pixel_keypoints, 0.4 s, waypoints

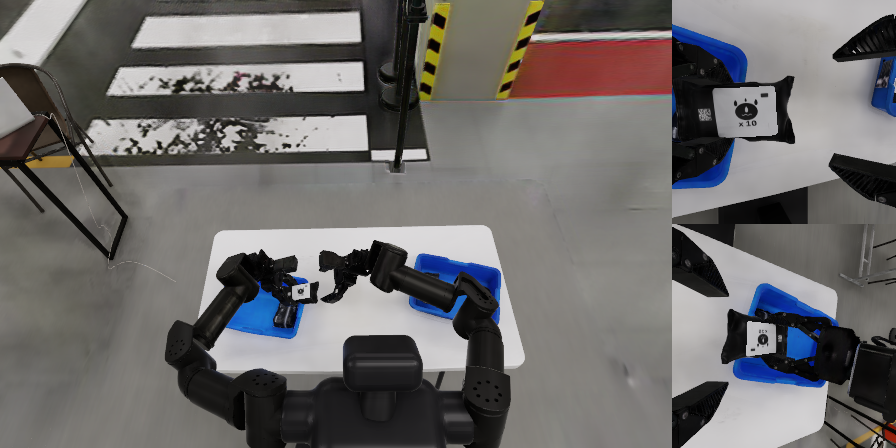R -52 211 1365, -60 42 68, -7 -87 49, 96. L -144 254 1423, 50 55 67, -4 78 -62, 56. Camera 1451, -3 -57 -82

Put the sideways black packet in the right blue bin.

R506575500486618500484569500 L445581495466613499468594488
